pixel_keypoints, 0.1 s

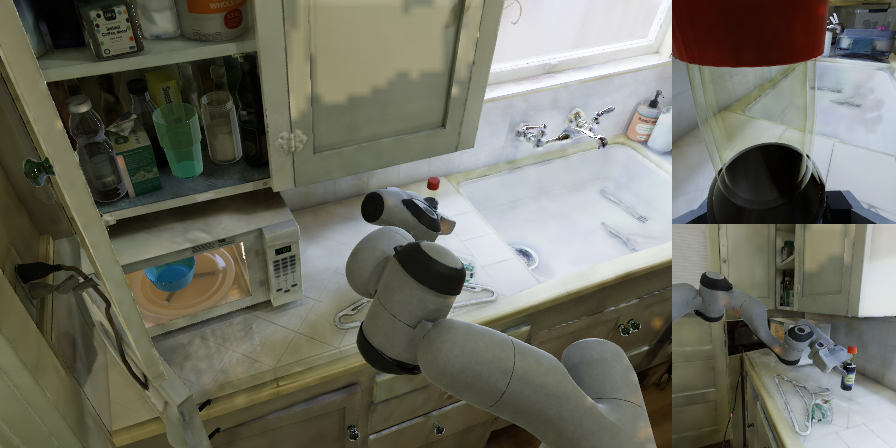R 250 -36 1378, 60 1 80, 70 47 -53, 43. Camera 1033, 0 -74 -67

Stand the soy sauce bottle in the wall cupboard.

R563492457579486458595500461
